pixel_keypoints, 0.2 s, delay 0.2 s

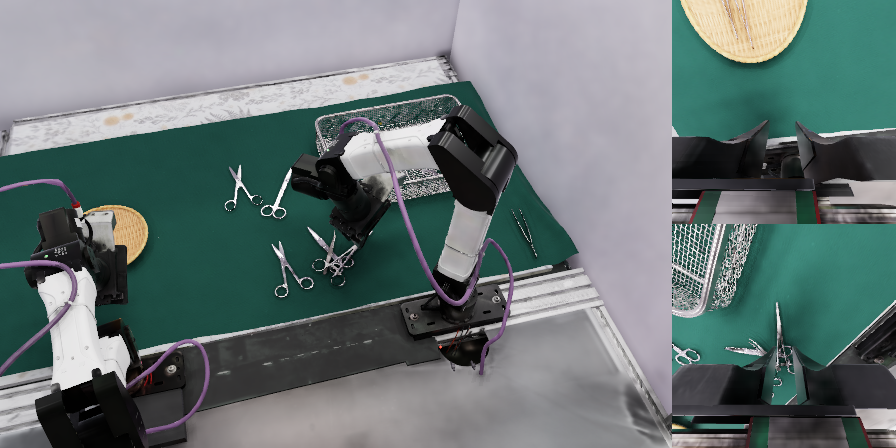R 43 27 1199, 30 34 89, 73 53 -44, 25. L -405 131 1083, -6 14 99, 99 -8 7, 43. Camera 1008, 0 -62 -78

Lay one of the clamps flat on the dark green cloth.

R503500519509518519529537518 L253607500296606500258611500
